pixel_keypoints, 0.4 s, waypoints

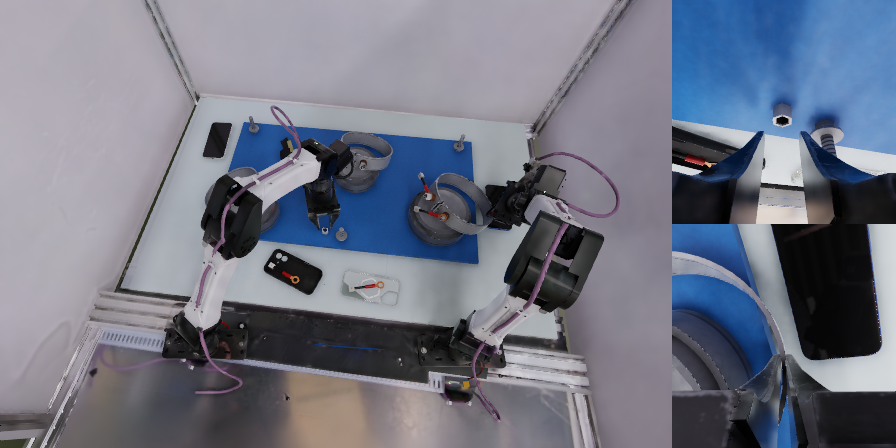R 429 -31 1006, -1 -14 99, 88 47 8, 5. L -32 -3 1003, 1 46 89, 99 -14 7, 28. Camera 937, -1 -47 -88

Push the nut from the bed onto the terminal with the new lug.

R677491500653481500658486500 L487474520499505517479508517
